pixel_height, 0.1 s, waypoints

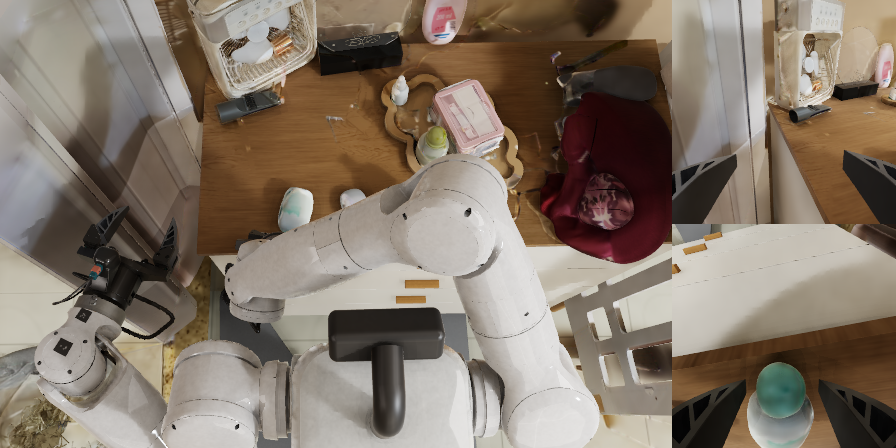R -77 1053 300, 8 87 48, -98 -2 19, 55. L -304 966 306, 26 26 93, 97 -2 -26, 90. Camera 1083, 1 96 30, 100 -1 0

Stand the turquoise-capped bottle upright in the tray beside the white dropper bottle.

R289237025500500500445 L148219118
